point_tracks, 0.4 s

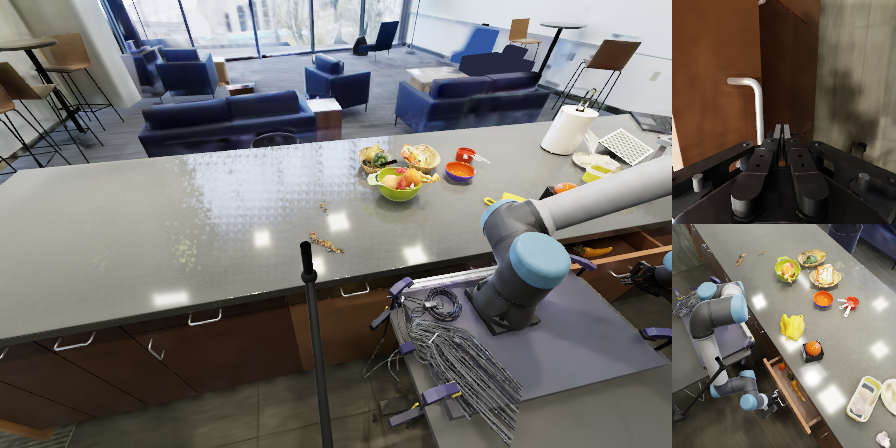R 1085 211 991, -11 31 94, 18 94 -29, 1. Camera 721, 0 -73 -68
0: (669.7, 276.6, 0.878)
1: (626.7, 277.9, 0.995)
2: (629.6, 283.7, 0.988)

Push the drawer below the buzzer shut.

0: (657.8, 270.2, 0.904)
1: (616.7, 270.8, 1.021)
2: (619.0, 276.1, 1.016)
